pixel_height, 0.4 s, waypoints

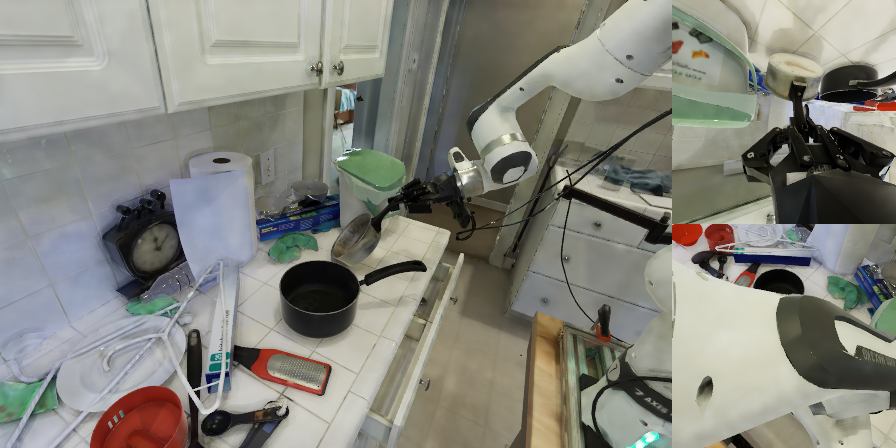R 178 384 772, -91 41 3, 2 12 -99, 22. Camera 585, 3 51 86, 100 -7 0

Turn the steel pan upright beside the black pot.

R421234116510508458479
